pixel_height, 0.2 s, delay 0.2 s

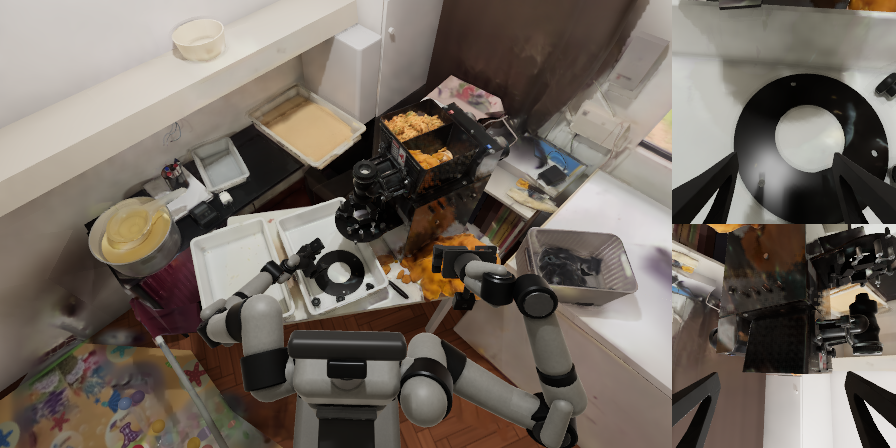R 270 763 417, 5 63 77, -100 2 5, 89. L -80 1219 629, 68 63 37, 47 1 -88, 67. Camera 1324, -2 84 54, 100 2 0

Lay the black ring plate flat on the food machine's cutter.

L323257081499471500501
